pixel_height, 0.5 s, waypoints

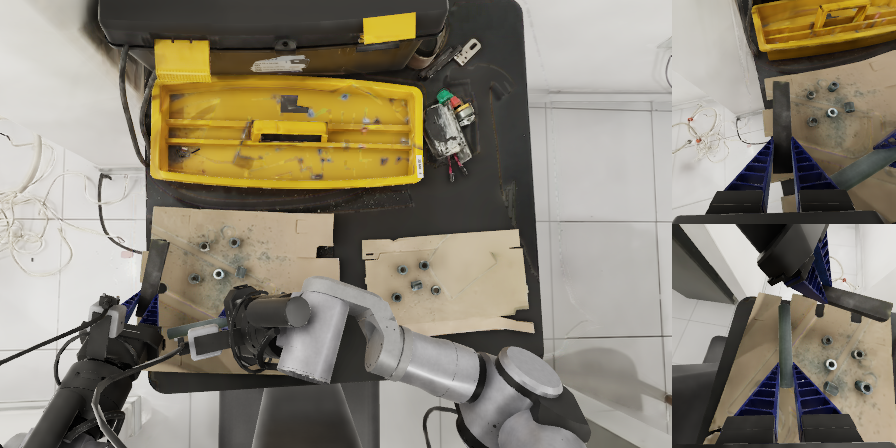R -122 789 -122, -59 80 -13, -20 1 98, 19. L -251 789 -77, 15 71 69, 98 0 -21, 26. Camera 851, 9 99 6, 100 -9 0

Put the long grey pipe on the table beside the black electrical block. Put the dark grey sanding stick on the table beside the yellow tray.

R304290068501569500481 L154294064500506500474
